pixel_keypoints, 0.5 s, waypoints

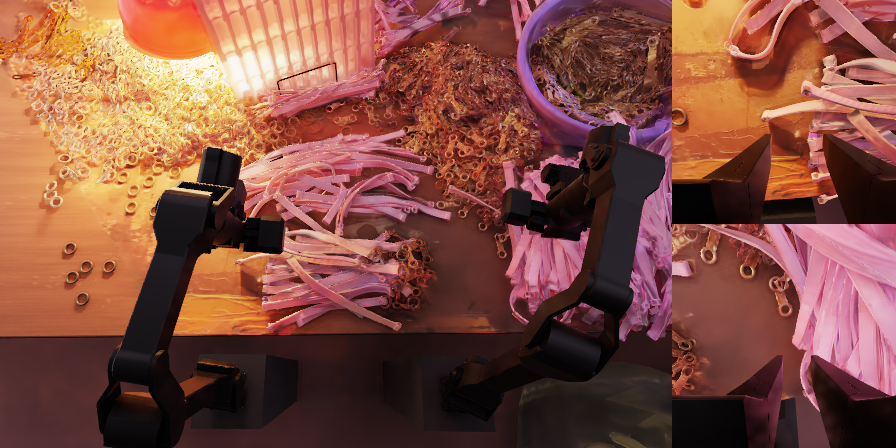R 380 15 753, -1 37 93, 97 24 -9, 18. L -179 26 747, 1 17 99, 100 7 -2, 33. Camera 879, 0 -34 -94

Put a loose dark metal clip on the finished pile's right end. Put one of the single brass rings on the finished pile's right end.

R737473500690507500713516499 L352506490392523491361518492
